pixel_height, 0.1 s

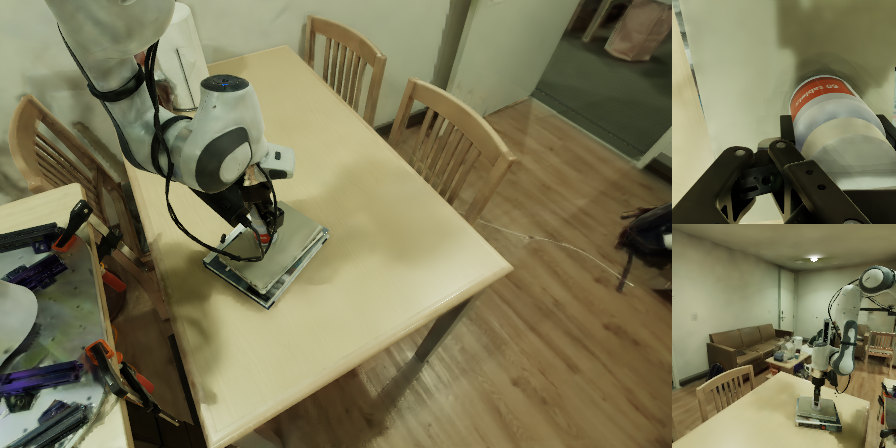R -159 619 472, 0 100 0, -74 0 67, 52. Camera 722, 1 79 61, 100 -1 0

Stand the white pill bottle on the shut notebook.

R265224103500498500460
